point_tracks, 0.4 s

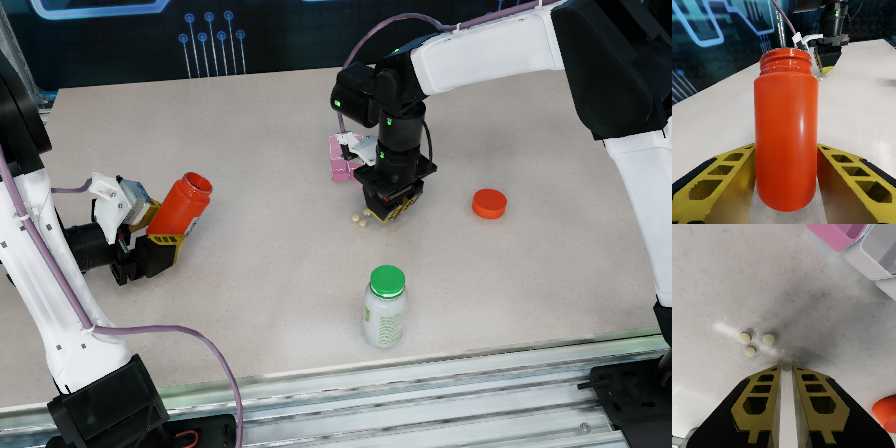R 81 -15 875, -2 69 72, 79 -43 44, 9. L -228 5 808, 77 -23 59, 56 68 -47, 52. Camera 620, -1 -71 -70
0: (398.5, 151.1, 0.788)
1: (383.3, 218.2, 0.869)
2: (397.9, 210.0, 0.881)
10: (79.9, 249.6, 0.737)
11: (181.3, 245.7, 0.791)
12: (158.9, 209.8, 0.825)

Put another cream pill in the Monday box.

0: (404.7, 118.0, 0.764)
1: (380.0, 173.5, 0.863)
2: (393.0, 168.3, 0.871)
10: (79.9, 249.5, 0.737)
11: (178.7, 241.4, 0.795)
12: (161.3, 213.5, 0.821)
